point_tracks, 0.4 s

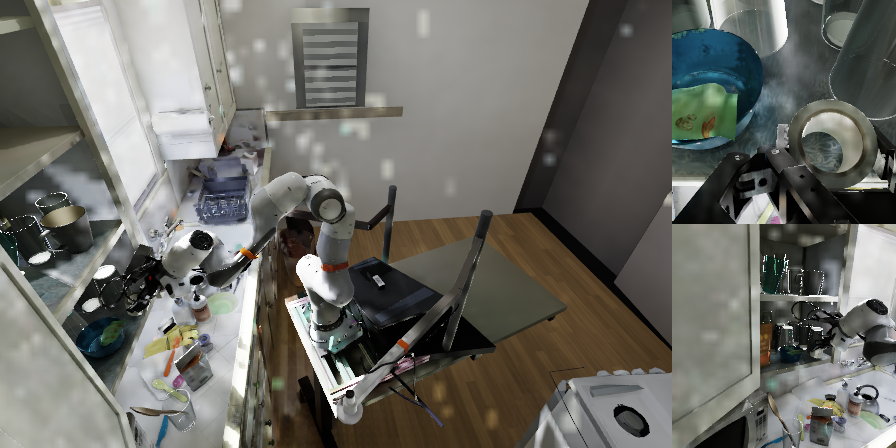R -629 245 1079, -75 58 32, -11 -58 81, 58. Camera 1250, 0 -81 -59
0: (157.1, 282.0, 1.041)
1: (130.1, 312.0, 1.048)
2: (139.2, 293.0, 1.111)

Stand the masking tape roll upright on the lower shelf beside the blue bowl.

0: (153.3, 282.3, 1.042)
1: (129.4, 307.6, 1.066)
2: (133.9, 298.2, 1.097)
